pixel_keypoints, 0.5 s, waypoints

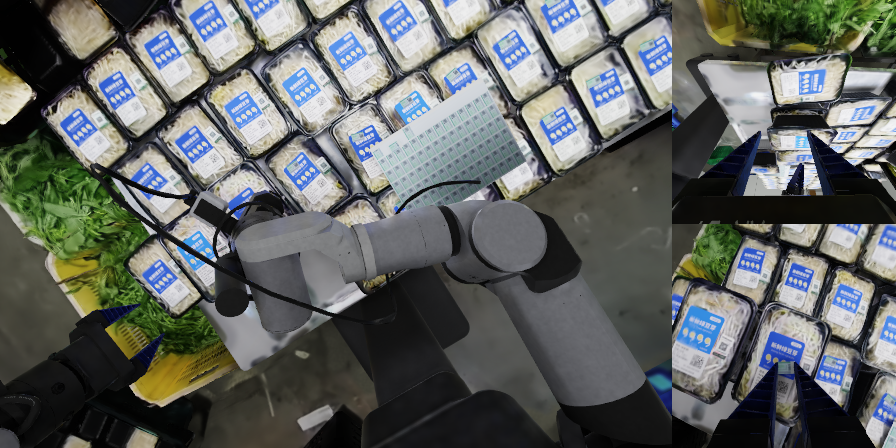R -162 -28 657, -38 -32 87, 51 -86 -10, 24. L -353 185 639, 23 -28 93, -57 -81 -10, 70. Camera 828, 0 12 -99

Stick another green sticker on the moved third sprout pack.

R425512515409493512418468513 L254711499298621500326673499
